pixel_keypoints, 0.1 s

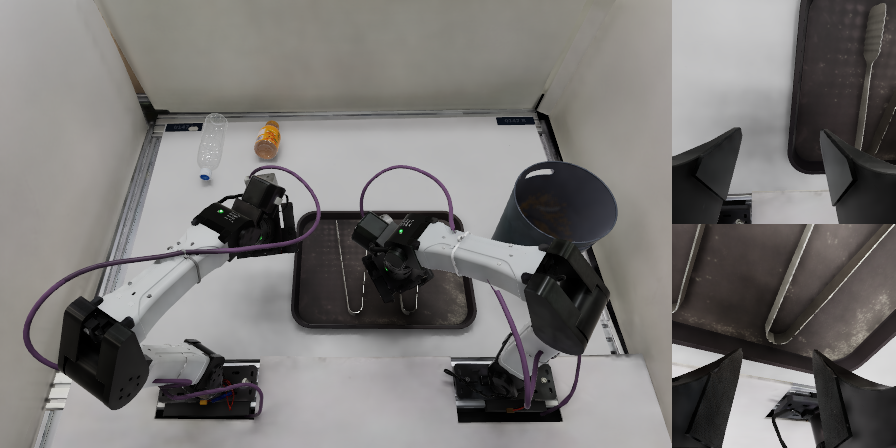R 143 138 924, 6 30 95, 89 -46 9, 60. L -131 47 915, 9 0 100, 99 -13 -9, 72. Camera 945, -2 -52 -86

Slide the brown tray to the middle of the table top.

R567592491552616496580585491 L400545494438542497395545493
